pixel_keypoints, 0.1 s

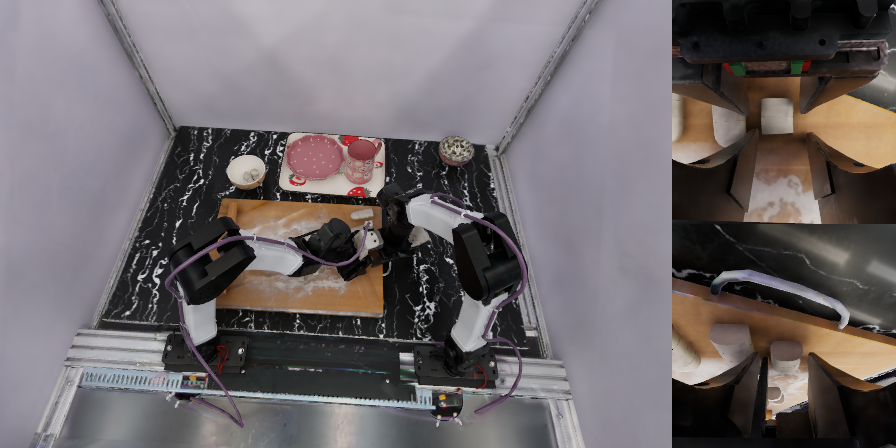R 104 91 987, -16 54 83, 33 82 -47, 44. L 71 109 980, 76 11 65, 30 82 -49, 45. Camera 934, 2 -51 -86

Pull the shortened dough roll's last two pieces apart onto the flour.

R548520508533537508542570503 L494555501532573498523539502
